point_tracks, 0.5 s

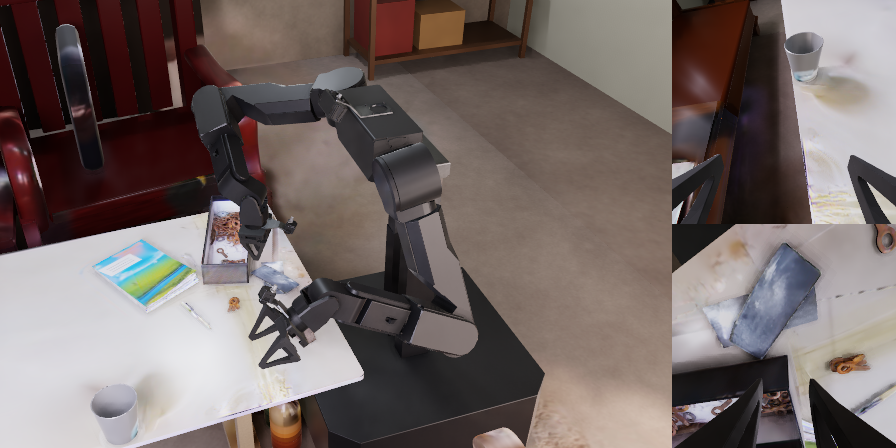R -202 73 1857, 1 83 56, -15 56 -82, 36. L -155 253 1456, -78 62 2, -30 -41 86, 99. Base. Camera 1214, 0 -83 -56
0: (254.5, 213.2, 1.789)
1: (260.3, 245.9, 1.880)
2: (255.2, 258.5, 1.834)
10: (305.7, 312.2, 1.453)
11: (253.6, 333.2, 1.507)
12: (265.8, 366.1, 1.404)
base: (0.000, 0.000, 0.000)

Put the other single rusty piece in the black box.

0: (268.1, 221.3, 1.761)
1: (270.6, 253.6, 1.852)
2: (270.7, 267.1, 1.806)
10: (305.8, 312.3, 1.453)
11: (253.6, 333.2, 1.507)
12: (265.7, 366.1, 1.404)
base: (0.000, 0.000, 0.001)
